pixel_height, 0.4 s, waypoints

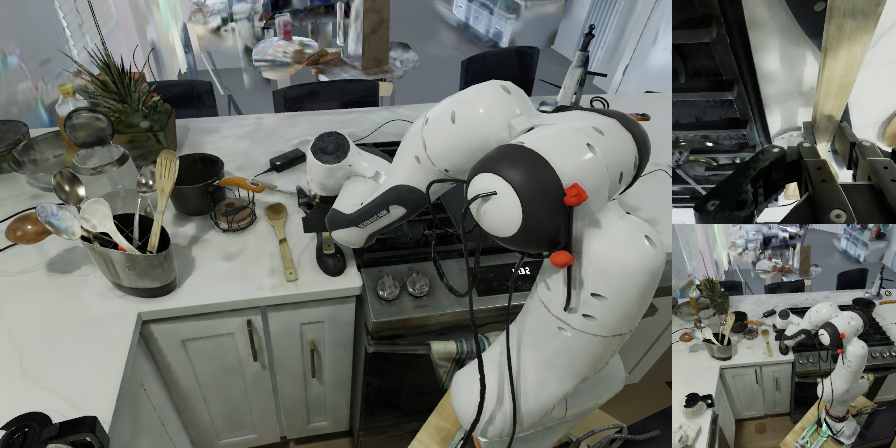R -26 677 848, -5 85 53, -100 0 -9, 19. Camera 756, 0 65 76, 100 0 0

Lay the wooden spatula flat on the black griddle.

R390194092499497500481
